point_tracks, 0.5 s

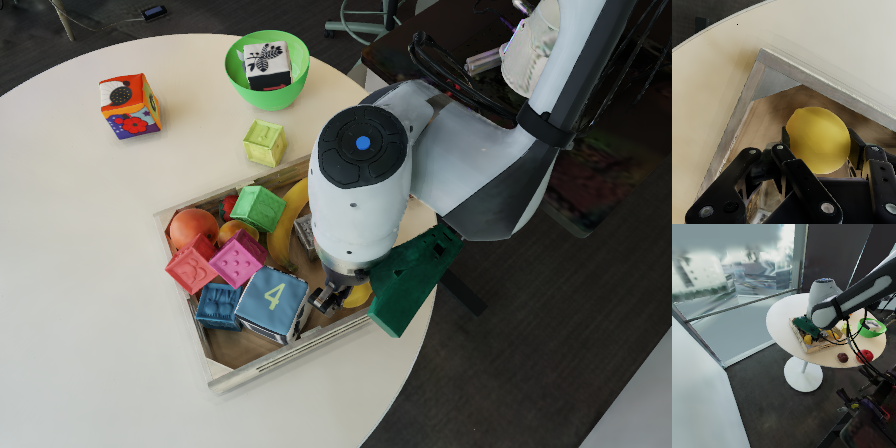R 18 94 641, 0 46 89, -62 69 -36, 54. Camera 648, 0 -45 -89
0: (350.9, 256.4, 0.534)
1: (363.5, 270.0, 0.654)
2: (332.4, 307.8, 0.628)

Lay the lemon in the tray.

0: (352.6, 253.4, 0.529)
1: (369.6, 261.9, 0.654)
2: (328.6, 311.7, 0.619)
